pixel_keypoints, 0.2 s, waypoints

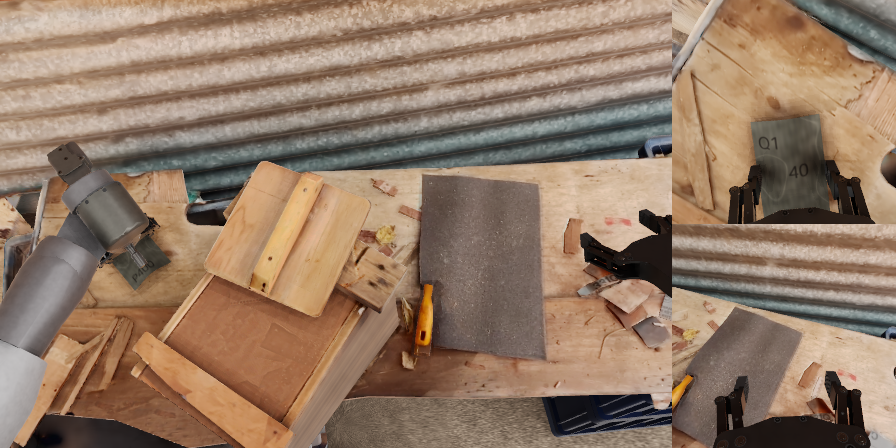R 331 8 763, -28 -45 85, 93 -34 12, 72. L -308 29 960, -21 15 97, 78 -58 26, 61. Camera 912, 0 -41 -91

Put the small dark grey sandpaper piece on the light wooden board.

L283511498315506498270551499
